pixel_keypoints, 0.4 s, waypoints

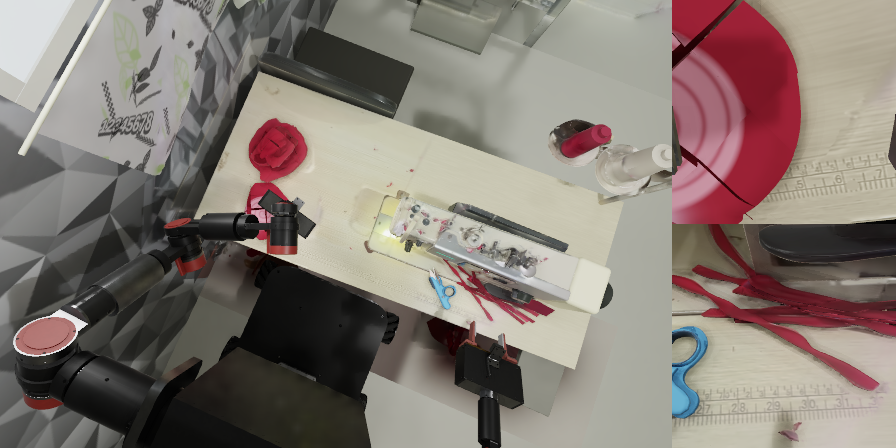R 385 278 876, 30 -63 72, 92 38 -4, 70. L -131 -16 962, -10 5 99, 80 59 6, 58. Camera 1044, 0 -13 -99

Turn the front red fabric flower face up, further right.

R651729500 L449498535459511530442492531
